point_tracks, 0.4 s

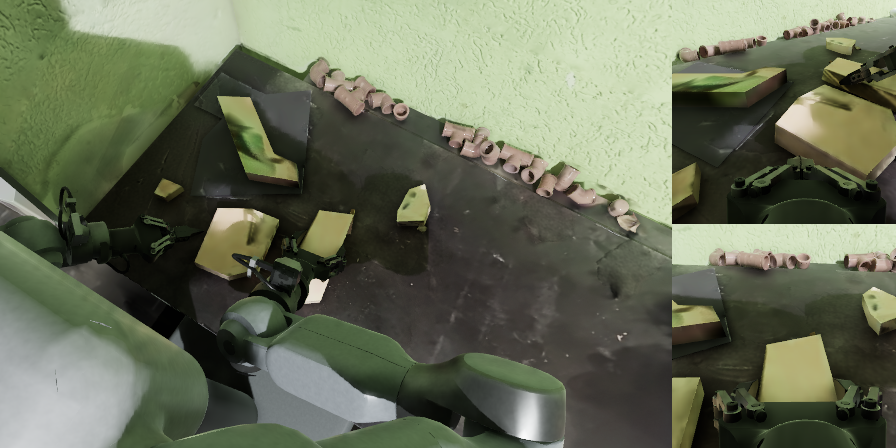R -24 30 924, 30 -41 86, 93 34 -15, 81. L -273 15 927, 79 -12 60, 40 84 -37, 0. Camera 872, 0 -41 -91
0: (302.4, 269.0, 0.821)
1: (300.8, 230.4, 0.932)
2: (347.5, 248.0, 0.917)
10: (137.0, 239.7, 0.855)
11: (201.3, 235.9, 0.924)
12: (198.4, 227.4, 0.931)

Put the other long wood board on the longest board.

0: (302.1, 267.7, 0.813)
1: (310.0, 232.5, 0.921)
2: (338.0, 243.1, 0.912)
10: (137.0, 239.8, 0.856)
11: (201.3, 235.9, 0.924)
12: (198.4, 227.5, 0.931)
